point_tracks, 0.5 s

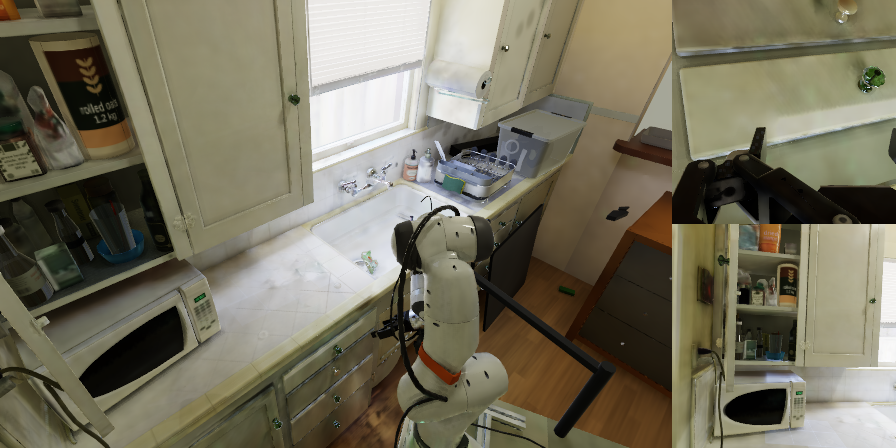R 154 391 1335, -70 38 60, -56 22 -80, 89. Camera 1028, 0 -82 -58
0: (404.1, 322.5, 1.263)
1: (384.3, 323.0, 1.378)
2: (370.5, 336.3, 1.292)

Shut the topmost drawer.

0: (404.6, 322.2, 1.257)
1: (384.6, 322.8, 1.372)
2: (370.6, 335.9, 1.285)
